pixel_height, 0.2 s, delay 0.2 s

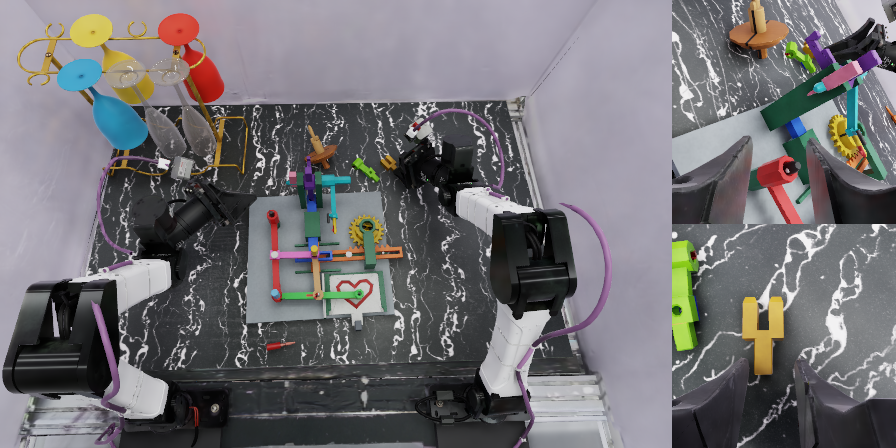R 180 808 479, -55 50 67, 77 0 63, 34. L -186 709 347, 65 13 75, 62 -66 -42, 40. Camera 839, 1 93 37, 100 -1 0

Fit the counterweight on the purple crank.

R398168020499498499501 L245195129500500500501
